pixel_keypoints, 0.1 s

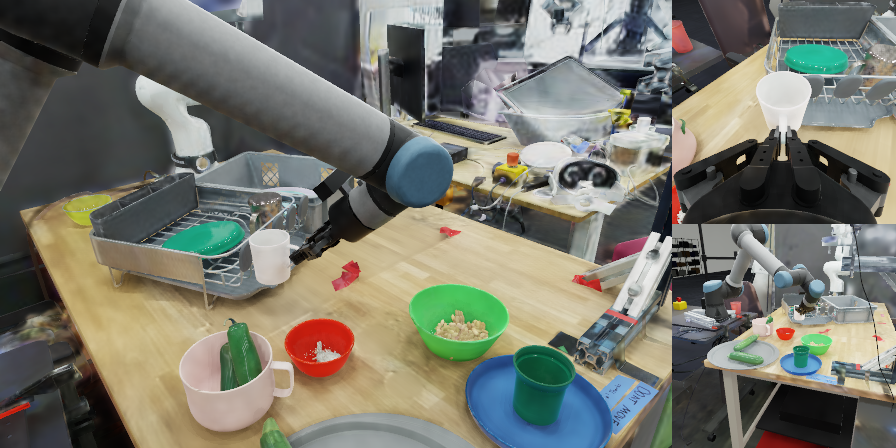R -62 53 820, -69 50 52, 34 -41 85, 5. Camera 521, -5 -90 -42

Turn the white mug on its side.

R512470483462528488467520483
